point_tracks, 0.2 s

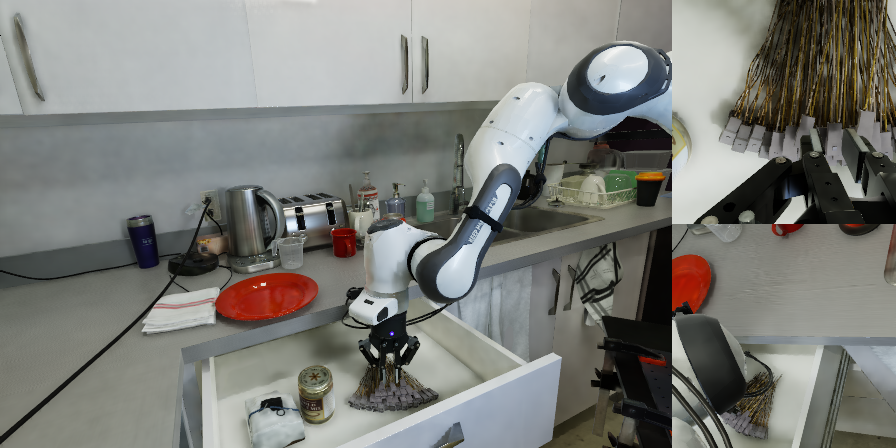R 118 333 706, 6 97 23, 100 -6 0, 22. Camera 383, -7 -97 -24
0: (388.5, 326.8, 0.679)
1: (380.2, 376.7, 0.706)
2: (399.4, 375.5, 0.707)

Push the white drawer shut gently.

0: (391.1, 303.0, 0.661)
1: (383.0, 354.9, 0.689)
2: (402.7, 354.1, 0.688)
